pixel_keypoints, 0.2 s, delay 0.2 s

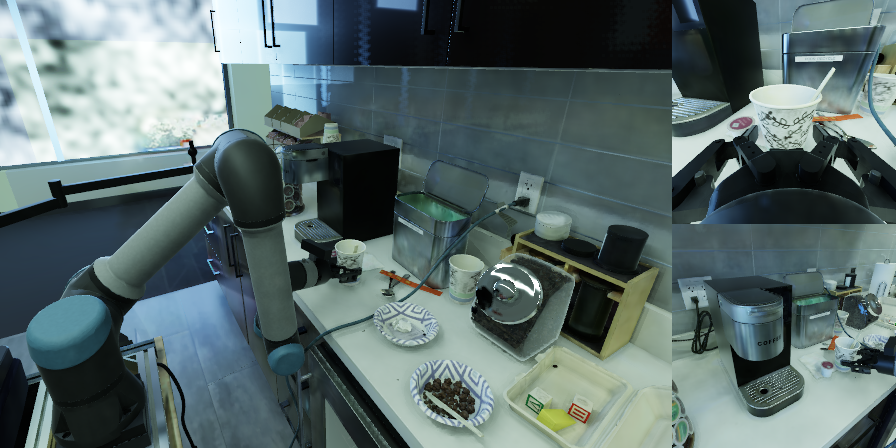R 34 121 1061, 68 -4 73, 71 29 -65, 85. Camera 599, 0 -91 -41

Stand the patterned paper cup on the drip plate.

R484568505
